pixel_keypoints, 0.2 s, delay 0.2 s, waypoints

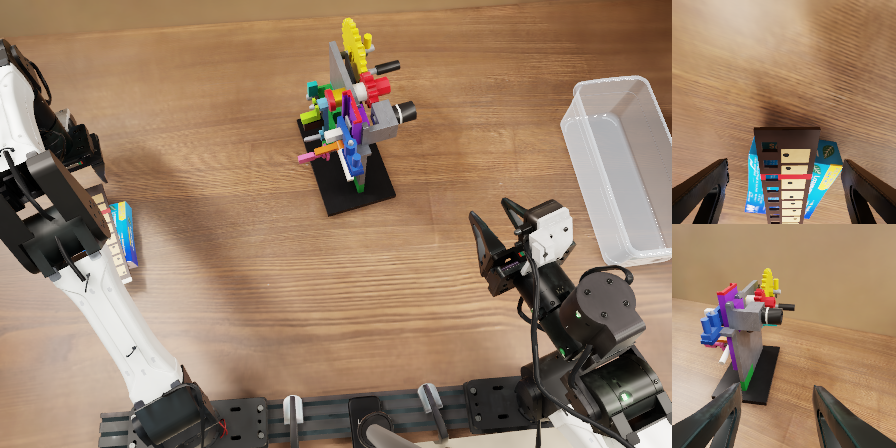R 199 -13 705, -41 -78 47, 91 -39 16, 45. L -421 -67 916, 7 54 84, 91 -37 16, 69. Camera 891, -1 -37 -93

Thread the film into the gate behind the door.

R710603499632501500679470500 L220379521282437518227466517
